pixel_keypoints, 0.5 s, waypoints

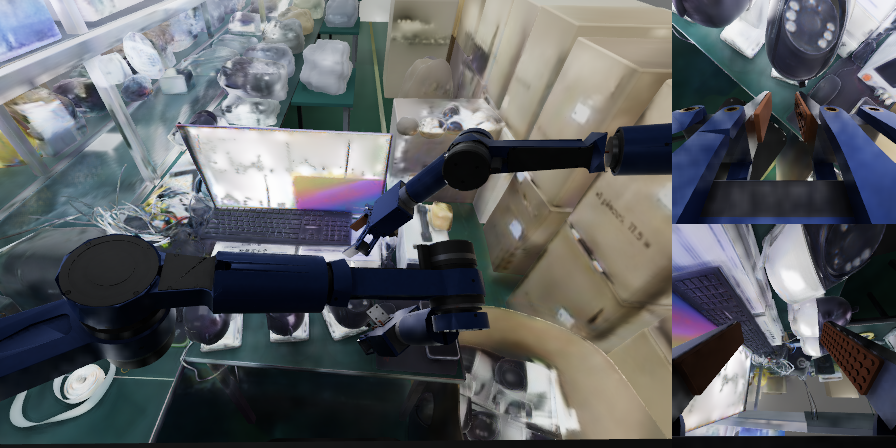R 32 39 726, -57 49 66, -22 69 -69, 73. L 74 233 671, -22 36 91, 79 -48 38, 24. Base. Camera 803, 0 -71 -70

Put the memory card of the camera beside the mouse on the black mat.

R549486500518502503510551497 L557661500542657498528674502 B499494471
